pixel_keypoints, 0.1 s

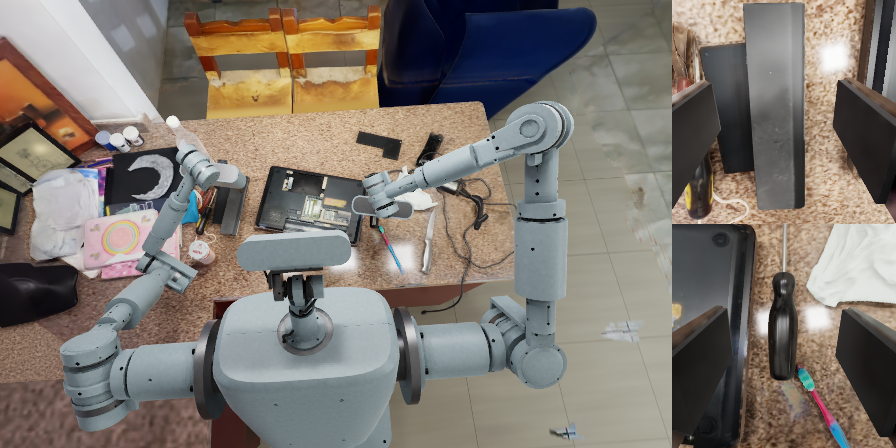R 129 -59 1126, 5 -9 99, 99 12 -4, 59. L -333 -119 1155, 4 13 99, 99 13 -5, 65. Camera 1157, 0 -34 -94

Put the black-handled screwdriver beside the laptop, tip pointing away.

done
